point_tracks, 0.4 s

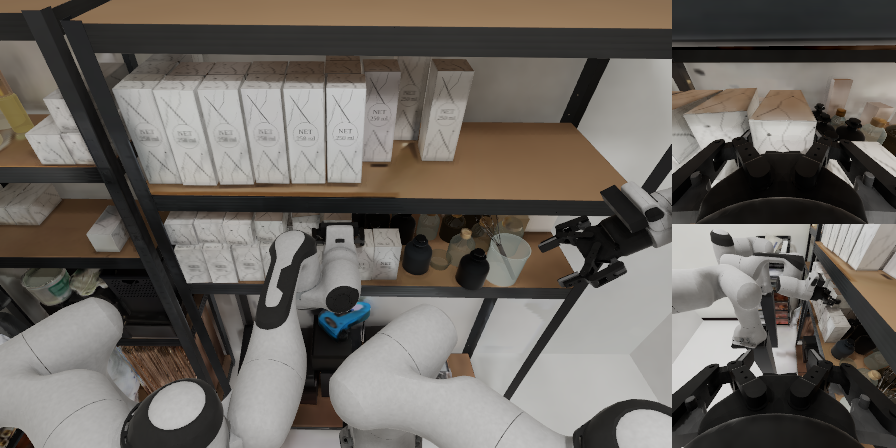R 424 79 740, -77 48 42, 1 -66 76, 85. L 5 3 1070, -2 -47 88, 100 -1 2, 76. Camera 869, 0 -75 -66
0: (618.7, 236.0, 0.690)
1: (564.4, 285.3, 0.701)
2: (541.4, 245.8, 0.780)
10: (339.0, 247.3, 0.964)
11: (354.6, 224.9, 1.071)
12: (320.8, 225.4, 1.069)

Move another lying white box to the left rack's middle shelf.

0: (618.7, 235.9, 0.690)
1: (564.4, 285.3, 0.701)
2: (541.4, 245.8, 0.780)
10: (339.2, 256.1, 0.881)
11: (352.1, 236.3, 0.994)
12: (323.8, 236.2, 0.993)
